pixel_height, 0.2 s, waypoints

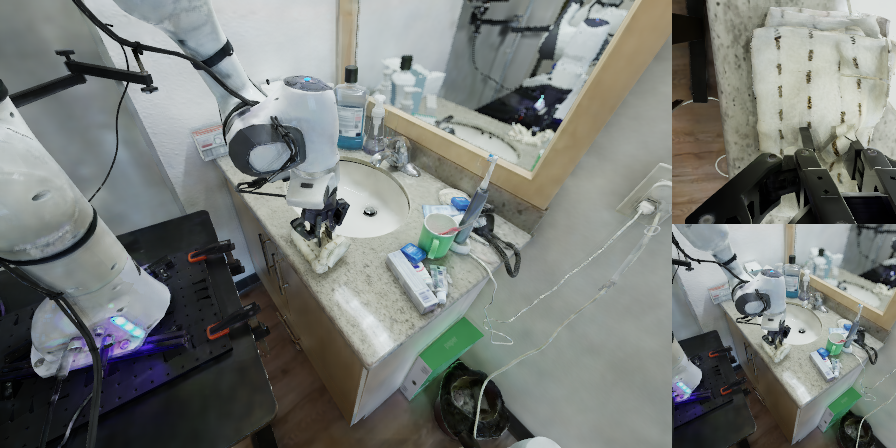R -23 478 440, 5 100 2, 84 -6 55, 26. Camera 518, 1 70 72, 100 -1 0

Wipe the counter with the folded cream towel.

R301238025497499506501
